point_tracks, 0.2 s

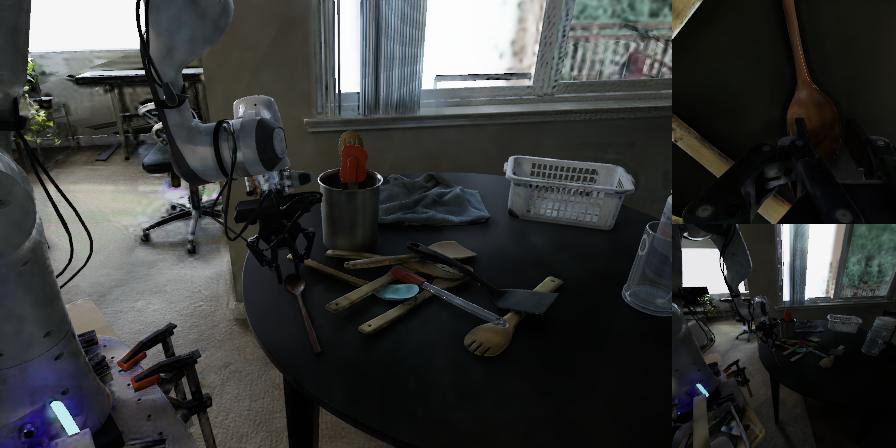R -94 104 904, 16 95 26, -99 16 2, 33. Camera 525, -2 -89 -45
0: (277.5, 218.5, 0.873)
1: (302.2, 273.9, 0.903)
2: (275.9, 278.1, 0.904)

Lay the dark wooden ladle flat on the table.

0: (278.8, 216.8, 0.874)
1: (303.5, 272.1, 0.904)
2: (277.4, 276.4, 0.905)
